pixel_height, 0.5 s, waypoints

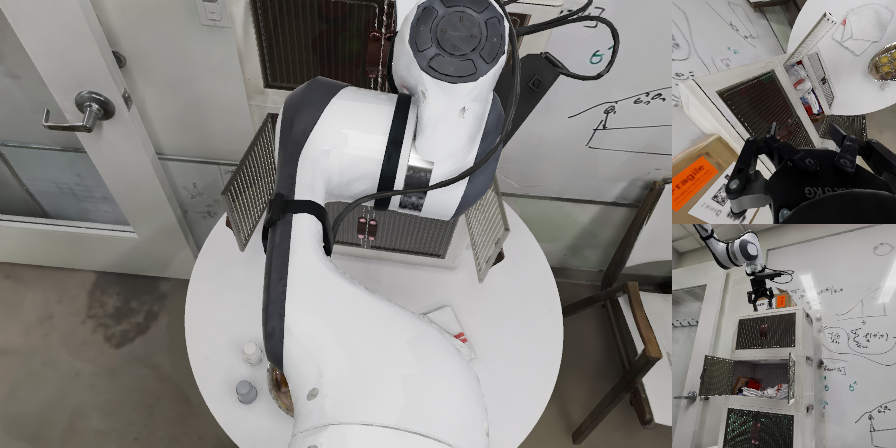R 113 558 516, 9 80 60, -60 53 -61, 87. Camera 1315, 0 87 50, 100 0 0

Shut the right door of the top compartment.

R419104759499500500501
